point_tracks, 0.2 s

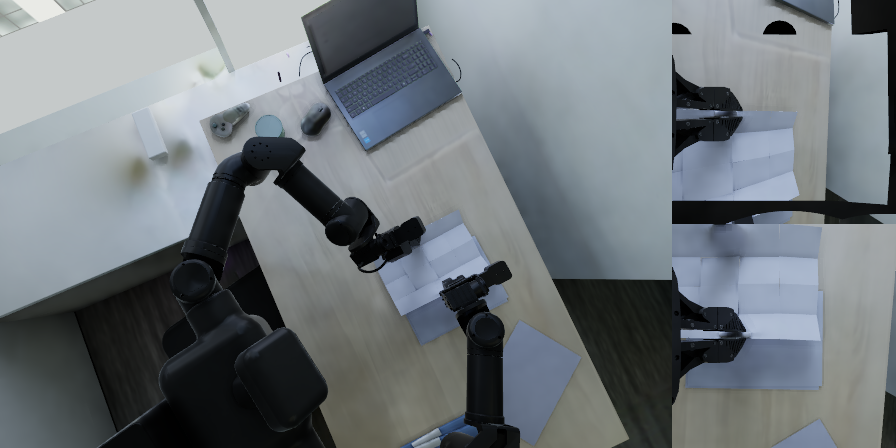R 325 187 1278, 7 7 99, 47 88 -10, 9. L 225 29 1288, 51 -17 84, 45 89 -10, 9. Camera 1375, 0 -11 -99
0: (458.4, 292.9, 1.158)
1: (447.5, 285.0, 1.279)
2: (452.5, 294.0, 1.276)
10: (397.9, 242.6, 1.186)
11: (416.6, 238.6, 1.286)
12: (412.0, 229.8, 1.289)

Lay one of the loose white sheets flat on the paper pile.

0: (468.5, 303.7, 1.152)
1: (457.6, 296.0, 1.273)
2: (461.0, 302.3, 1.271)
10: (406.5, 252.6, 1.184)
11: (423.8, 246.5, 1.285)
12: (420.5, 240.3, 1.287)
